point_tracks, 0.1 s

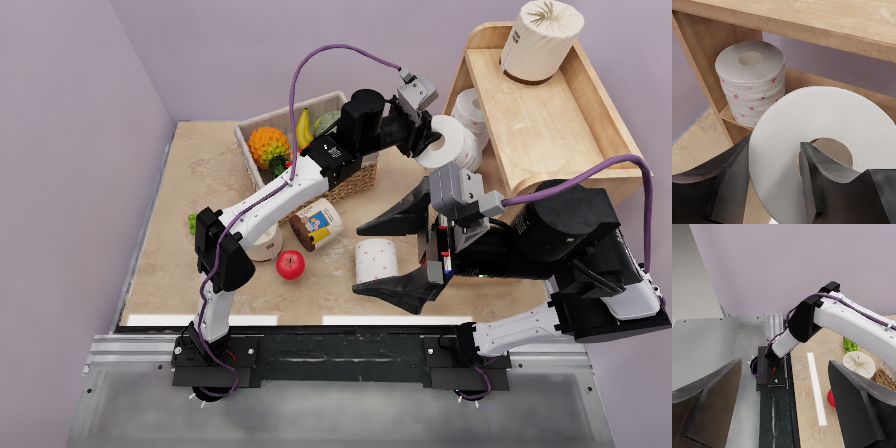R 33 40 435, -100 -5 5, 7 -87 49, 70. L 197 -196 749, 89 -36 27, 45 78 -44, 34. Camera 945, 0 -48 -88
0: (465.9, 263.1, 0.429)
1: (362.2, 294.5, 0.413)
2: (364.4, 224.6, 0.457)
10: (382.0, 146.2, 0.717)
11: (439.8, 137.2, 0.737)
12: (425.0, 119.8, 0.761)

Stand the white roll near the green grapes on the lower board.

0: (465.9, 263.1, 0.429)
1: (362.2, 294.1, 0.414)
2: (364.4, 224.9, 0.457)
10: (401.3, 151.2, 0.729)
11: (452.6, 137.3, 0.759)
12: (447.0, 130.9, 0.767)
